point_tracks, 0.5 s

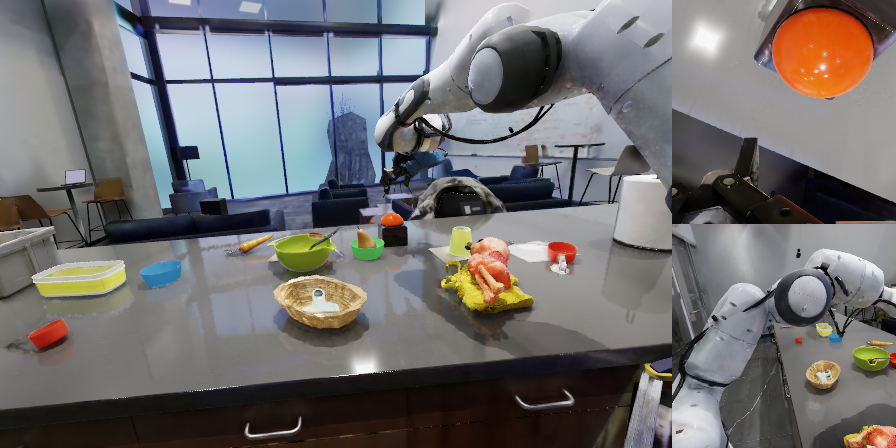R 216 -124 1036, -5 70 72, -85 35 -39, 84. Camera 387, -7 -96 -26
0: (403.2, 161.2, 0.950)
1: (406.9, 185.3, 1.057)
2: (384.7, 194.0, 1.016)

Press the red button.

0: (403.5, 160.8, 0.951)
1: (407.2, 184.6, 1.058)
2: (385.2, 193.5, 1.017)
